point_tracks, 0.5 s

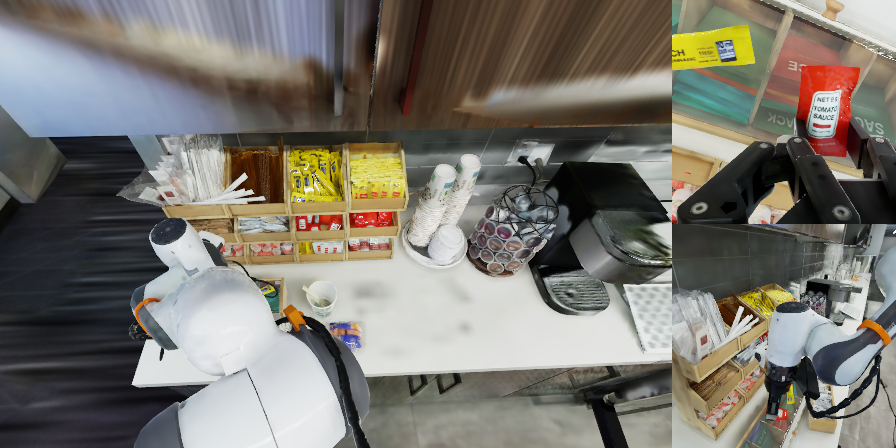R -349 192 892, -7 52 85, -91 33 -27, 33. Camera 943, 1 -61 -79
0: (201.8, 275.0, 0.790)
1: (223.6, 287.5, 0.899)
2: (205.0, 294.6, 0.885)

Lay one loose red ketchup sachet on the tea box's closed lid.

0: (202.2, 274.9, 0.789)
1: (228.0, 286.1, 0.901)
2: (201.3, 296.4, 0.880)
